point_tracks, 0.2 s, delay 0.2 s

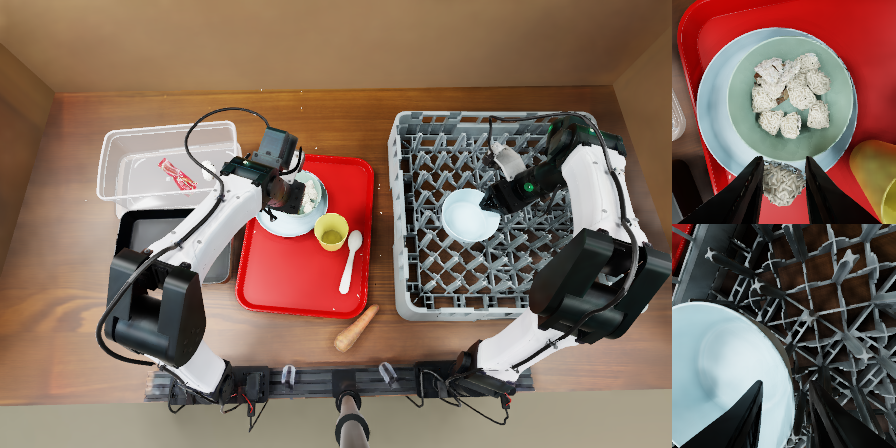R 329 -47 787, -33 25 91, 82 -40 41, 33. L -110 -58 822, 8 5 100, 96 25 -9, 29. Camera 862, 0 -35 -94
0: (536.5, 182.5, 0.678)
1: (481.9, 206.8, 0.777)
2: (498.1, 197.6, 0.798)
10: (273.1, 190.8, 0.703)
11: (297.1, 200.7, 0.820)
12: (276.1, 195.3, 0.825)

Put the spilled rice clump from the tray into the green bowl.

0: (536.5, 182.5, 0.678)
1: (481.6, 206.9, 0.776)
2: (498.2, 197.5, 0.798)
10: (276.4, 188.1, 0.731)
11: (299.1, 196.7, 0.848)
12: (279.6, 191.7, 0.853)
